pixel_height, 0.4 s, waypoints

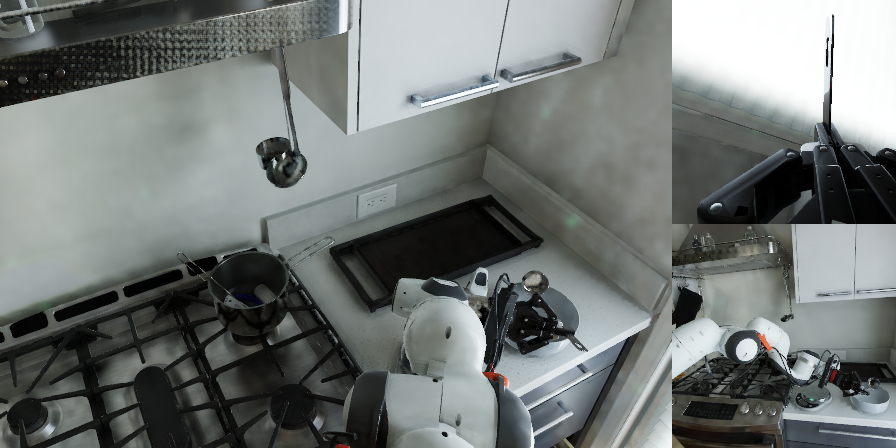R 452 900 737, 98 15 -14, -19 90 -40, 3. Camera 1035, 0 64 76, 100 0 0

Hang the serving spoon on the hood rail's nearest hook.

R570312202497501501497
